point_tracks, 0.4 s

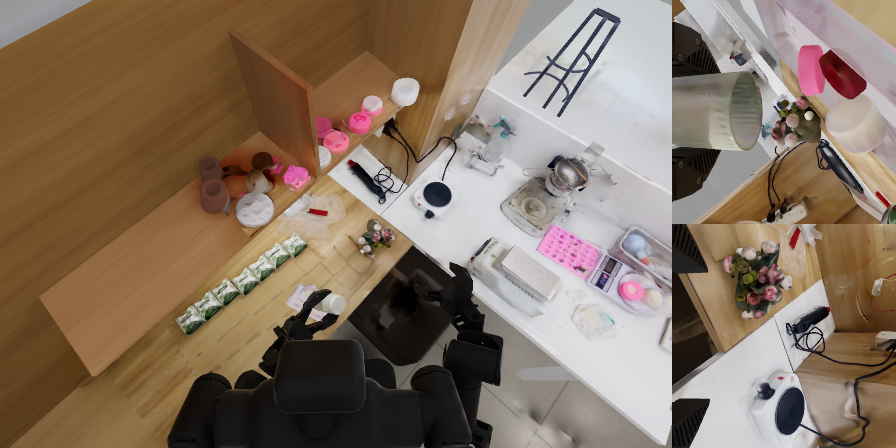R 300 138 1098, -25 -49 83, 95 -29 11, 108. L -9 238 1097, 73 -58 36, -50 -81 -30, 59. Camera 1214, -1 -41 -91
0: (450.8, 292.6, 0.998)
1: (412.2, 273.8, 1.091)
2: (449.5, 261.6, 1.106)
10: (304.2, 325.5, 1.054)
11: (326.8, 290.0, 1.085)
12: (339.3, 308.6, 1.109)

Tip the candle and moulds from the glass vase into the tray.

10: (303.8, 325.3, 1.050)
11: (329.9, 294.5, 1.085)
12: (335.4, 303.1, 1.101)
